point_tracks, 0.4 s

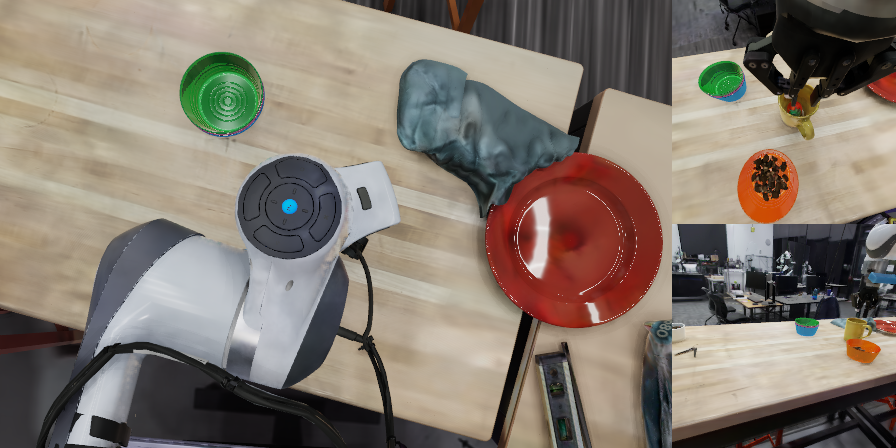R -28 1 694, 1 3 100, 88 47 -2, 31. Camera 823, 0 -5 -100
0: (308.7, 221.4, 0.574)
1: (296.5, 215.3, 0.694)
2: (331.5, 234.1, 0.693)

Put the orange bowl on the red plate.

0: (286.0, 328.5, 0.587)
1: (257.9, 299.7, 0.699)
2: (294.0, 314.8, 0.710)
